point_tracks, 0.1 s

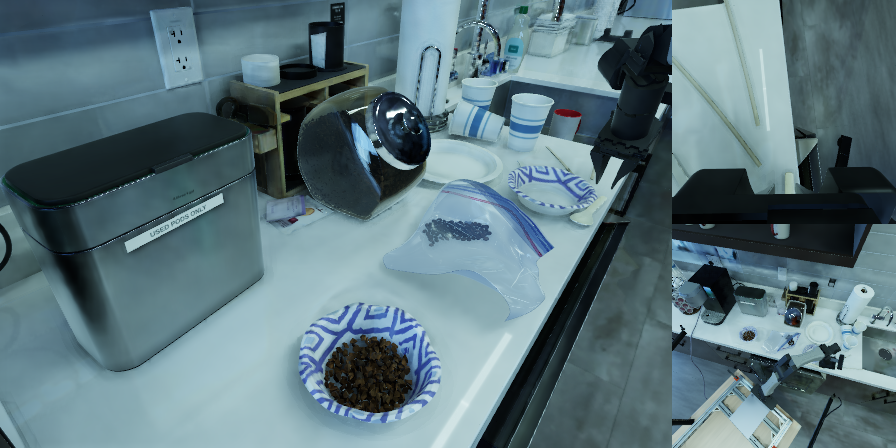R 502 -80 781, 27 59 76, 70 42 -58, 23. Camera 395, 0 -84 -54
0: (622.2, 131.7, 0.690)
1: (594.2, 176.5, 0.794)
2: (619.3, 184.9, 0.769)

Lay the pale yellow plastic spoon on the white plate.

0: (622.3, 133.2, 0.690)
1: (594.1, 178.2, 0.793)
2: (619.6, 186.6, 0.768)
